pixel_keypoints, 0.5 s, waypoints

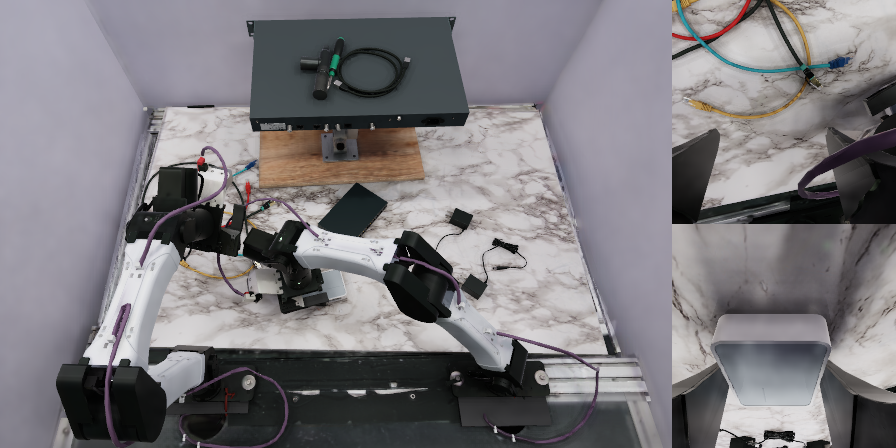R -45 147 999, 2 49 87, -26 -84 48, 70. L -248 28 897, 13 -6 99, 97 20 -11, 90. Camera 965, 0 -49 -87

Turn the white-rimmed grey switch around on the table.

R477539511466590518492558501 L354530500406528500356512500
